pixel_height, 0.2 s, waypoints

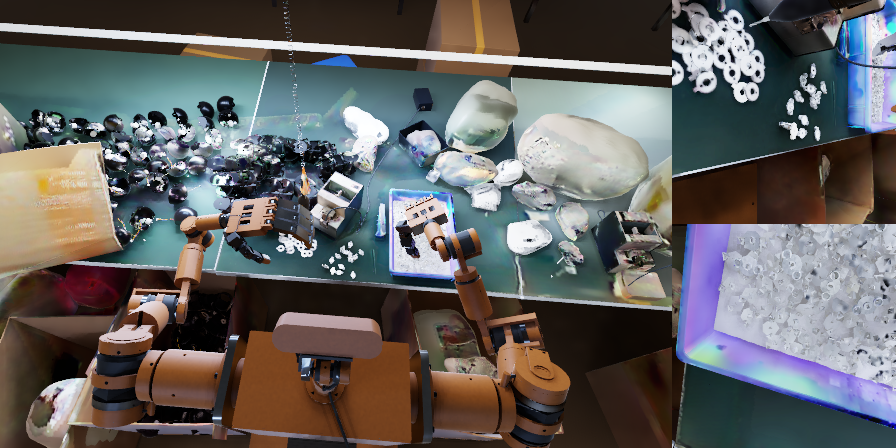R 331 1172 622, 30 75 -59, -77 -17 -62, 114, tips -130 -32 146, -224 -159 106, -204 -194 106, -175 -220 94. L -170 1097 562, 23 96 -16, 76 -7 65, 111, tips -133 43 140, -206 169 111, -180 198 110, -149 222 100. Camera 1269, 2 86 52, 100 -2 0

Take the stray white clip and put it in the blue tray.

R422246091498501499500t500500500i502502497m500500500r500500500 L277249173499499500499t500501500i500500499m500499499r501499501
